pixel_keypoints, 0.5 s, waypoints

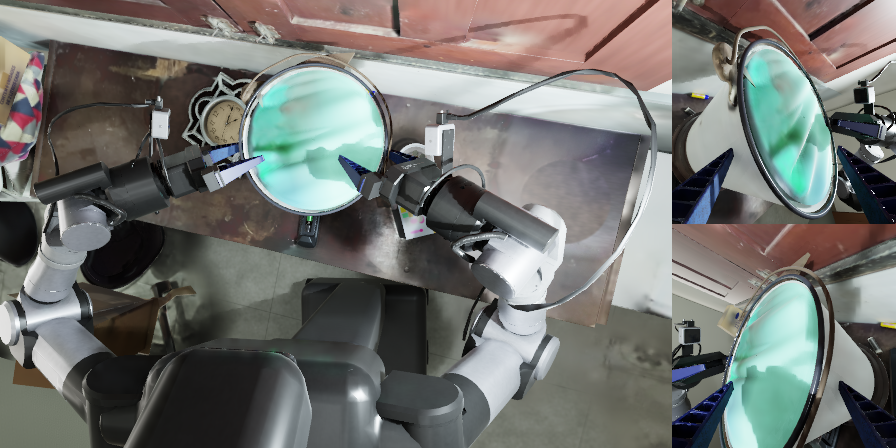R 48 -115 707, -68 -57 46, 68 -26 68, 103. L -141 -124 722, 90 -39 17, 33 39 -86, 103. Camera 1038, -17 4 -98

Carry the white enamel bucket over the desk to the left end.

R504441523422414519472385519 L288449518354399523347386522
